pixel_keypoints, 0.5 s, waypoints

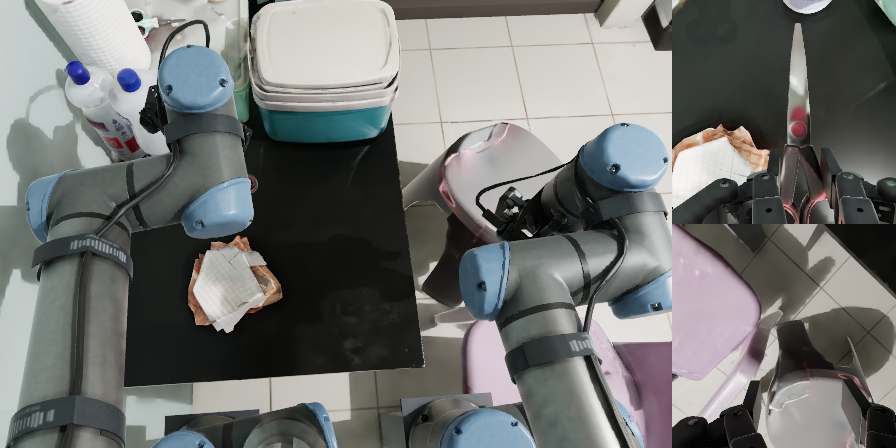R 292 29 830, -3 32 95, -72 -66 21, 56. L -185 -76 844, -13 24 96, 60 -75 27, 29. Camera 972, 3 -33 -94

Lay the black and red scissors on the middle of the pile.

R715489500702550500666505499 L404550576401546560396562572
